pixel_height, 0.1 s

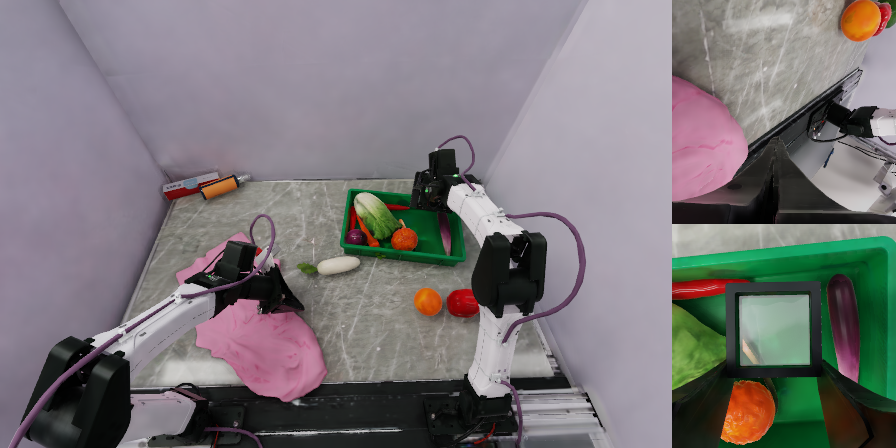R 284 697 623, 12 76 64, 98 1 -21, 68. L -87 706 304, 74 64 22, 63 -77 12, 0. Camera 823, 0 79 62, 100 -1 0

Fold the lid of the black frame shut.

R428215077496506498490 L299304118500500500500
